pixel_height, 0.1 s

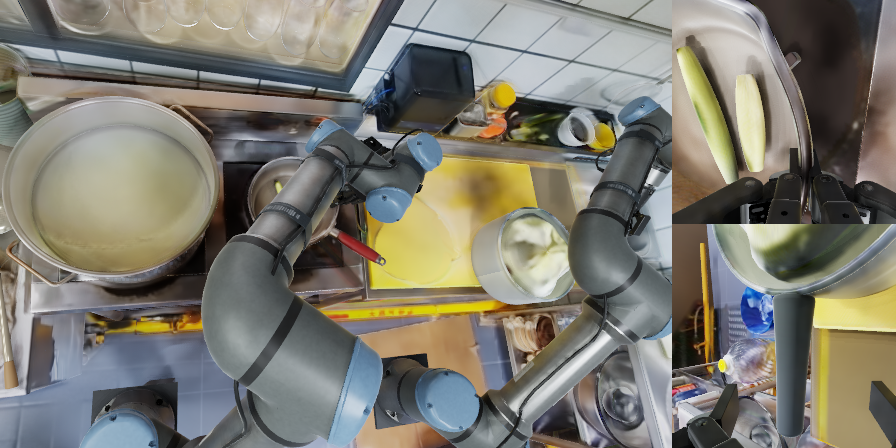R 1059 842 304, -11 73 -67, -7 67 74, 87. L 301 934 347, -30 95 -5, 94 30 14, 5. Camera 1036, 30 91 29, 95 -31 0

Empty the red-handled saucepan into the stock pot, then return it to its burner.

R602235194500500500500 L343195158501500500495
